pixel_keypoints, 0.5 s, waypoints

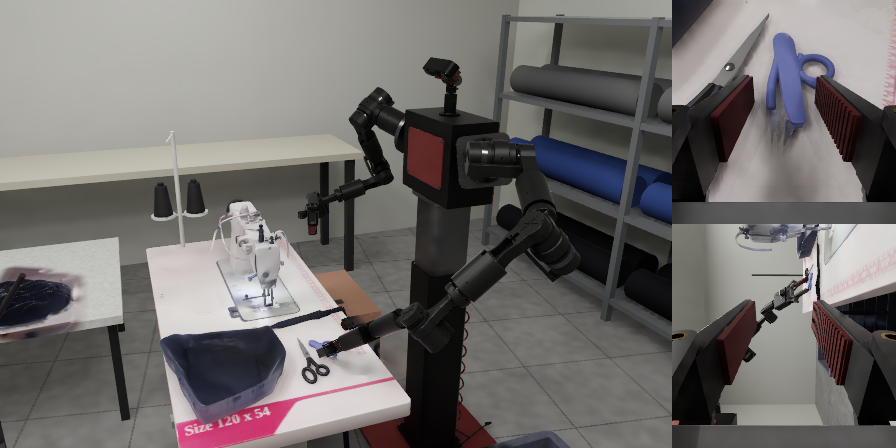R -86 8 2148, 3 35 -94, 0 94 35, 44. L -18 332 1569, -51 38 77, 76 -22 61, 47. Camera 870, 0 -94 -34

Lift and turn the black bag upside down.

R477486498476488497477517499 L509646485496657485477667489
